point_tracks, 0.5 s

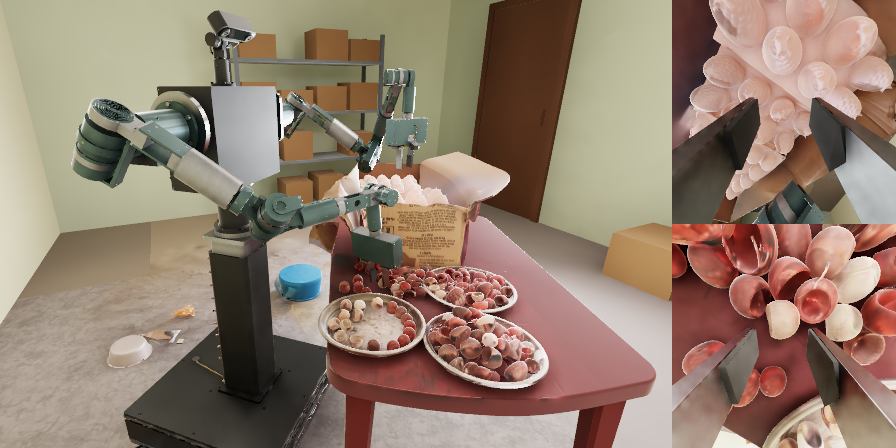R 131 167 1127, 12 90 41, 72 20 -66, 39. L 238 -208 1303, 0 94 34, -82 19 -53, 40. Camera 578, 0 -94 -34
0: (376.2, 244.5, 1.077)
1: (371.6, 276.7, 1.146)
2: (387.3, 282.6, 1.107)
10: (406.7, 128.9, 1.262)
11: (398.1, 165.2, 1.287)
12: (410.6, 163.4, 1.320)

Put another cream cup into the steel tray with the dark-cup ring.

0: (377.9, 246.5, 1.086)
1: (373.3, 278.3, 1.155)
2: (388.5, 284.2, 1.117)
10: (406.7, 128.9, 1.262)
11: (398.1, 165.2, 1.287)
12: (410.6, 163.3, 1.319)
